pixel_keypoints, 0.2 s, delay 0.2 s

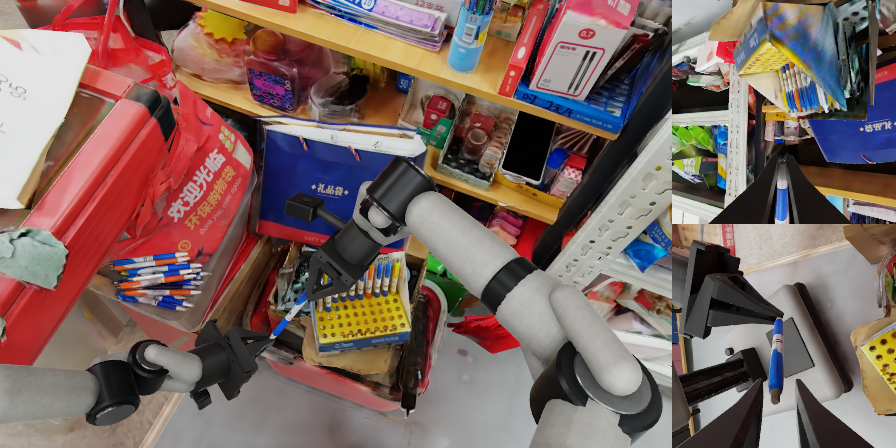R -29 95 823, -56 66 50, 38 -33 86, 20. L -107 181 880, 67 -15 73, -58 -72 38, 6. Camera 970, 2 -49 -87

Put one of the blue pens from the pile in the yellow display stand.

R524524505470614502483595506 L366714500427667499434683501
